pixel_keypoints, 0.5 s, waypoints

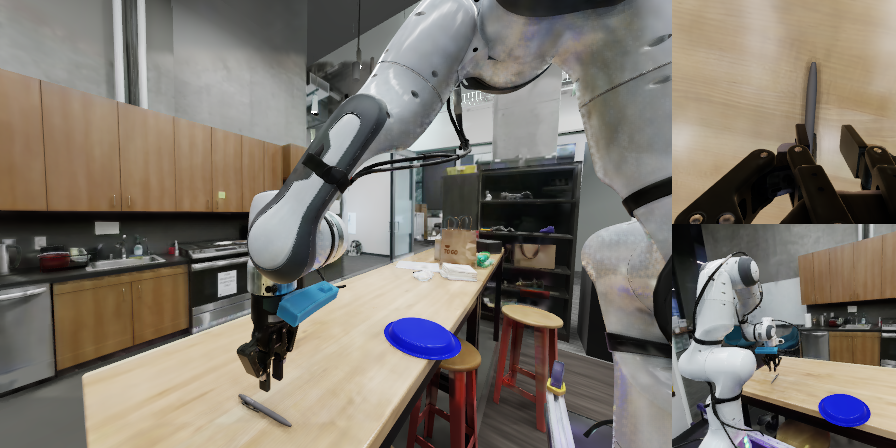R -120 288 426, -1 100 3, -46 2 -89, 31. Camera 393, 2 -100 -6

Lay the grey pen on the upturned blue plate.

R431635515439715514422739528
